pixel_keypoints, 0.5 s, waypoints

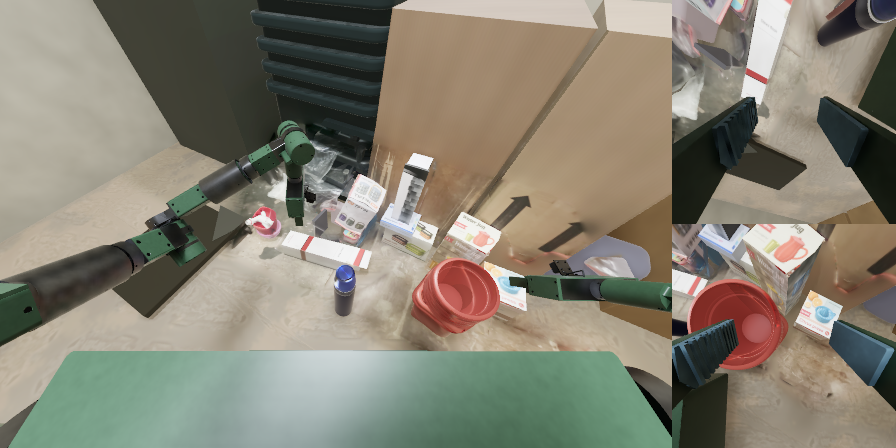R 500 146 580, 1 15 99, 100 0 -1, 86. L -117 -28 735, -4 62 78, 7 78 -62, 55. Base. Camera 972, -1 -62 -79

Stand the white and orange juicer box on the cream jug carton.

R745594500676585500715586500 L460445500463498504464476496 B504481471
